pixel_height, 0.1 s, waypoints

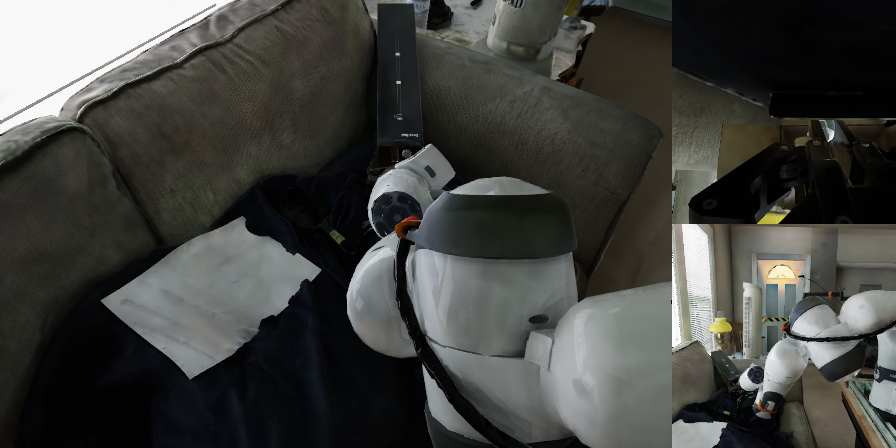R 133 702 765, 16 54 83, -99 2 17, 14. Camera 818, 0 74 67, 100 0 0

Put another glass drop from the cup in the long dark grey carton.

R403170122501501502486
